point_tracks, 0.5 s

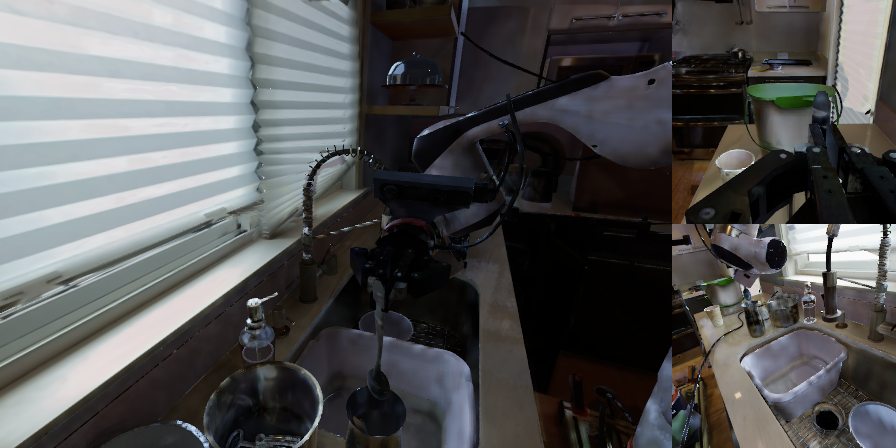R 50 80 353, -38 34 -86, -92 -14 36, 9. Camera 529, 1 -94 -34
0: (404.4, 251.4, 0.456)
1: (395.5, 300.3, 0.348)
2: (369.2, 294.5, 0.358)

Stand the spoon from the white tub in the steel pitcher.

0: (399.1, 295.2, 0.495)
1: (386.2, 350.4, 0.389)
2: (369.8, 345.8, 0.396)
